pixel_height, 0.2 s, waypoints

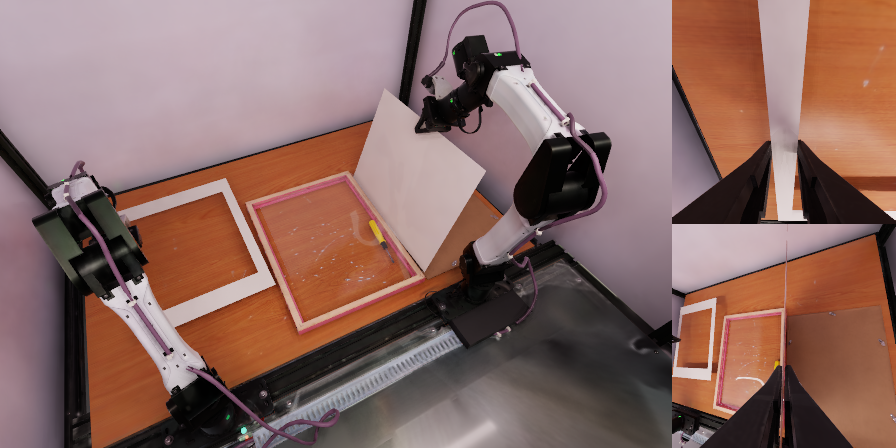R 199 509 734, -47 79 39, 86 32 39, 1. L -493 725 493, 0 100 -1, 89 0 46, 24. Camera 782, 0 76 65, 100 0 0

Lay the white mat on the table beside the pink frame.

R420128278503502499499 L117268058501507495498
